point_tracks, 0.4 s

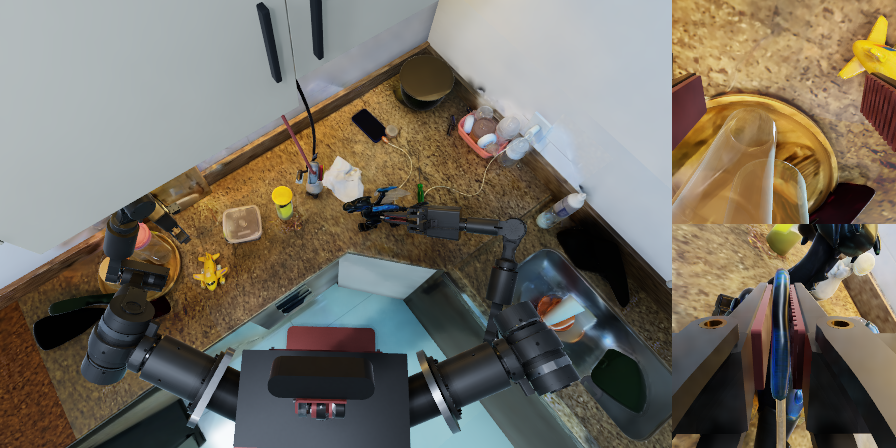R 173 -22 1225, -88 -10 46, -6 -94 -33, 9. L -496 23 1212, -2 33 94, 72 66 -21, 86. Camera 1294, 0 -33 -94
0: (427.6, 220.7, 1.170)
1: (390.4, 221.4, 1.230)
2: (390.2, 212.7, 1.221)
10: (163.6, 218.2, 1.099)
11: (189.4, 242.6, 1.201)
12: (168.3, 220.3, 1.224)

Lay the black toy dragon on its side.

0: (428.0, 220.2, 1.167)
1: (390.6, 219.4, 1.225)
2: (390.5, 213.4, 1.219)
10: (163.7, 218.2, 1.099)
11: (189.5, 242.6, 1.201)
12: (168.4, 220.3, 1.224)
